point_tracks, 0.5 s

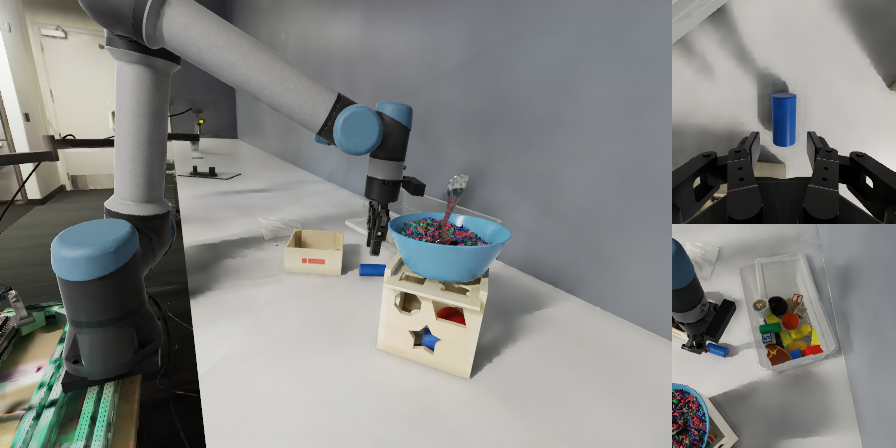R 85 46 746, -11 95 31, 5 31 -95, 43. Camera 355, 5 -95 -32
0: (381.7, 193.0, 0.709)
1: (371.3, 239.4, 0.776)
2: (375.6, 249.7, 0.716)

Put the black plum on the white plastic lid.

0: (402.2, 151.6, 0.767)
1: (389.5, 196.8, 0.847)
2: (401.7, 206.3, 0.761)
